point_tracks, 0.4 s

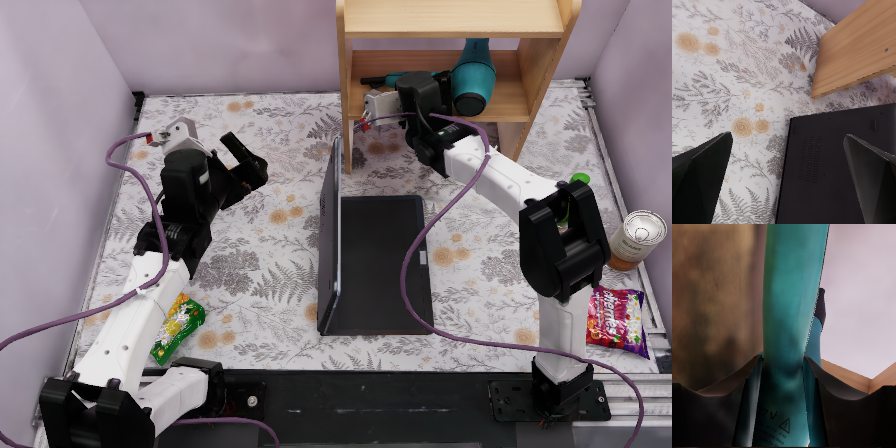R 206 -272 974, 14 -65 75, -19 -76 -62, 32. L -171 -92 899, 11 -59 80, 82 -39 -41, 90. Camera 959, -5 -49 -87
0: (443.7, 113.4, 0.883)
1: (443.0, 96.0, 0.990)
2: (441.6, 70.9, 0.957)
10: (220.5, 210.8, 0.804)
11: (264.1, 158.9, 0.877)
12: (218.2, 185.7, 0.922)

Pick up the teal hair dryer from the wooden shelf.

0: (452.8, 110.4, 0.843)
1: (443.9, 88.5, 0.946)
2: (447.1, 68.1, 0.919)
10: (220.5, 210.8, 0.804)
11: (264.0, 158.8, 0.877)
12: (218.1, 185.6, 0.922)
